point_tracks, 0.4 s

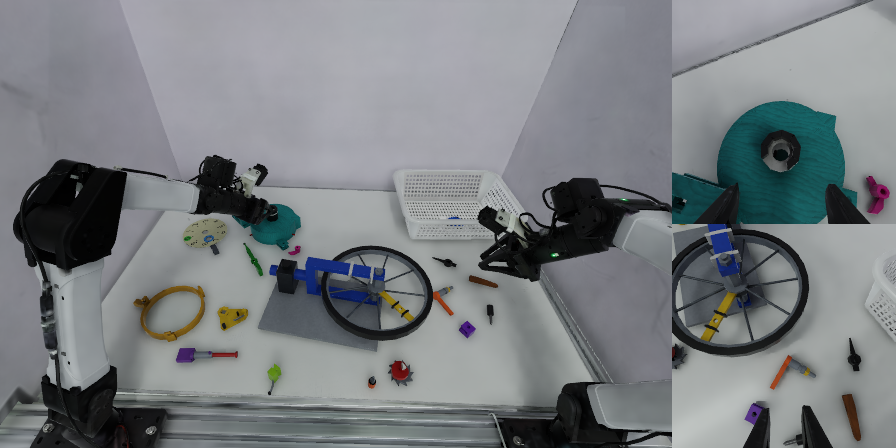R 307 75 655, -61 31 73, 49 -58 65, 21. L -207 -44 885, 39 5 92, 85 37 -38, 49. Camera 666, 2 -75 -66
0: (551.7, 245.5, 0.568)
1: (485.1, 267.7, 0.642)
2: (488.7, 254.6, 0.668)
10: (230.6, 203.1, 0.775)
11: (270.5, 212.6, 0.872)
12: (251.4, 203.8, 0.898)

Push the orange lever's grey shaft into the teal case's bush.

0: (528.7, 236.9, 0.613)
1: (476.5, 271.2, 0.679)
2: (473.5, 252.6, 0.710)
10: (230.6, 203.2, 0.775)
11: (270.6, 212.6, 0.872)
12: (251.3, 203.7, 0.899)
